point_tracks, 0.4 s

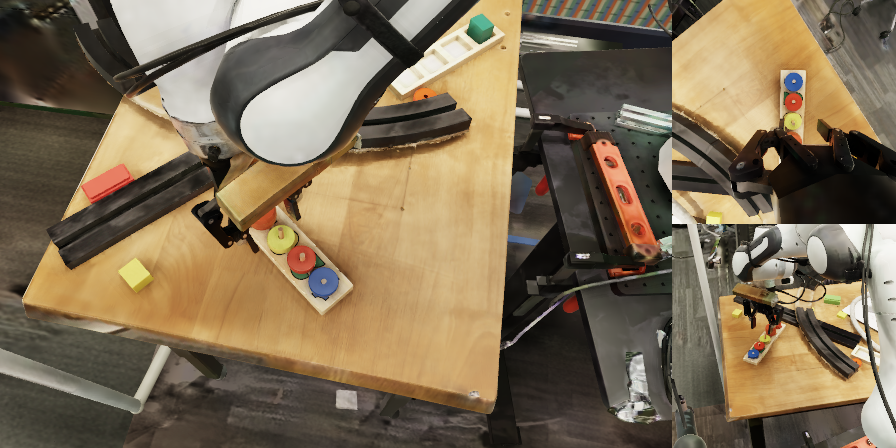R -76 6 635, 17 59 79, -74 60 -29, 57. Camera 634, 0 -45 -89
0: (242.1, 161.1, 0.541)
1: (297.4, 209.9, 0.647)
2: (247.6, 248.8, 0.624)

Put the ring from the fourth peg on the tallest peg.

0: (277.4, 192.1, 0.553)
1: (325.6, 236.2, 0.659)
2: (277.1, 274.6, 0.636)
